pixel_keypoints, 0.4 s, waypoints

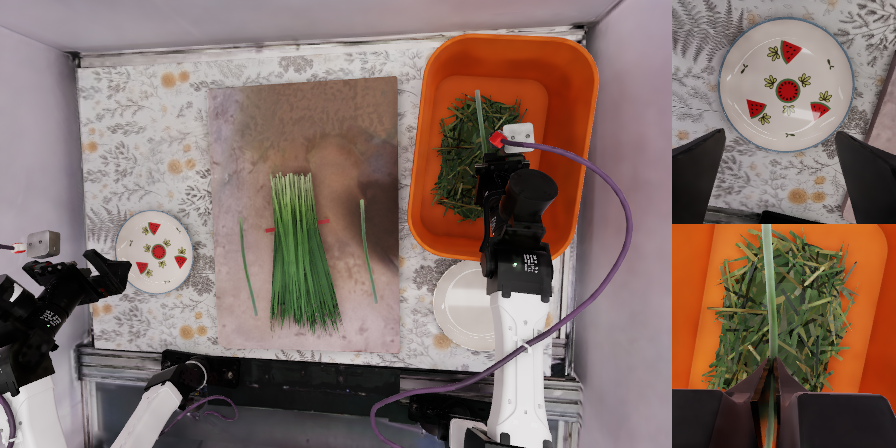R 277 -107 711, 5 -78 62, 99 -6 -16, 4. L -468 85 786, 1 -61 79, 97 -19 -16, 87. Camera 872, -15 8 -99

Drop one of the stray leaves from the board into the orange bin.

R666487503646413502655411503 L238632500296556500247569501
